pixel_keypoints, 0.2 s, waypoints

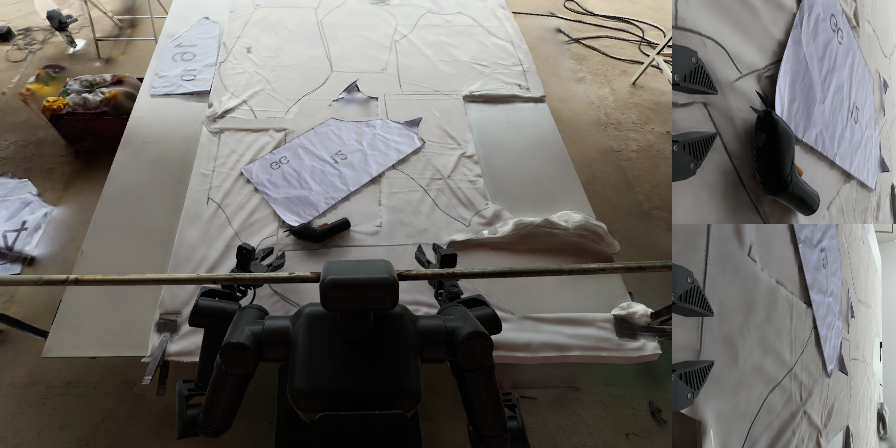R 307 82 1255, -10 -50 86, 99 -11 5, 42. L -200 101 1255, 36 -33 87, 90 37 -23, 36. Camera 1166, 0 -51 -86

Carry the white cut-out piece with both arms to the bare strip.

R602570499583539501598537500 L423568500450550499434539501
